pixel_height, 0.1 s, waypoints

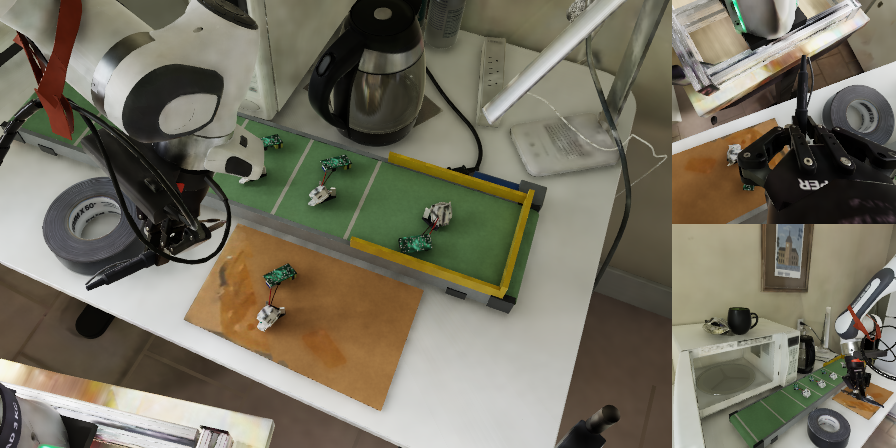R -235 702 392, -37 87 -33, -70 -2 71, 19. Camera 818, 0 85 53, 100 0 0

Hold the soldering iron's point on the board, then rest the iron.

R182264125489512513481
